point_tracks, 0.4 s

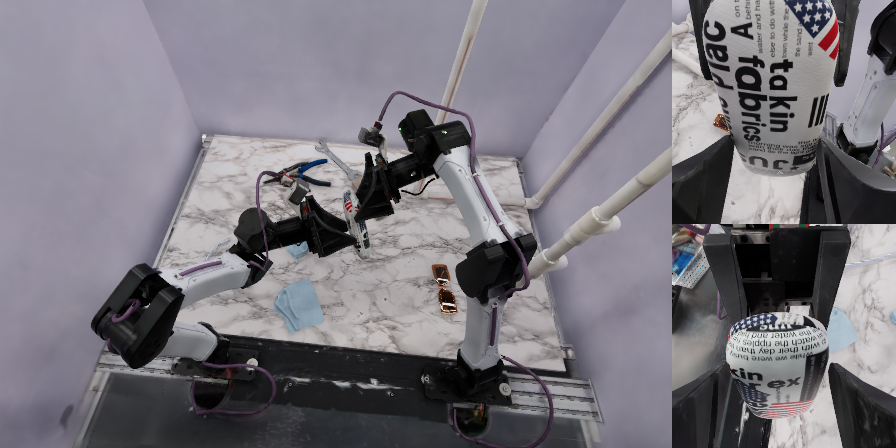R 45 -36 742, -93 37 10, -8 -44 89, 70. L 27 16 766, 97 -26 -2, 9 43 -90, 58. Camera 923, 2 -54 -84
0: (411.1, 185.8, 0.731)
1: (360.5, 216.2, 0.702)
2: (354.6, 199.1, 0.782)
10: (295.3, 245.5, 0.769)
11: (350.6, 239.9, 0.731)
12: (346.1, 223.7, 0.801)

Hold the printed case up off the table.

0: (411.5, 185.6, 0.728)
1: (360.8, 216.1, 0.700)
2: (354.8, 198.8, 0.780)
10: (293.4, 245.5, 0.766)
11: (347.5, 235.2, 0.745)
12: (345.5, 227.2, 0.779)
